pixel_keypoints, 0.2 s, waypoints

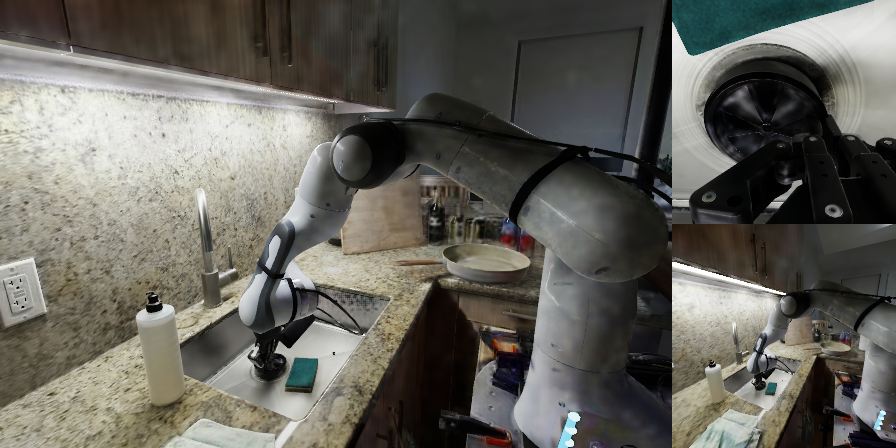R -199 392 936, -16 94 31, -37 23 -90, 8. Camera 476, -2 -97 -25

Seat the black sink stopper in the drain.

R432664503429715500425721507
